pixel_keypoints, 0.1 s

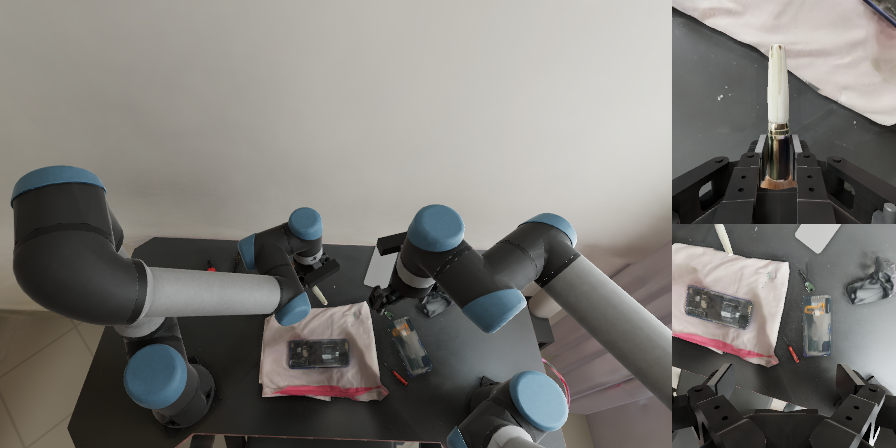R 135 166 804, -5 57 82, 96 -21 20, 85. L -77 159 1100, -3 57 82, -81 46 -35, 18. Camera 1065, 2 -57 -82

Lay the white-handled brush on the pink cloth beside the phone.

R576580500 L472548489471582493477577488
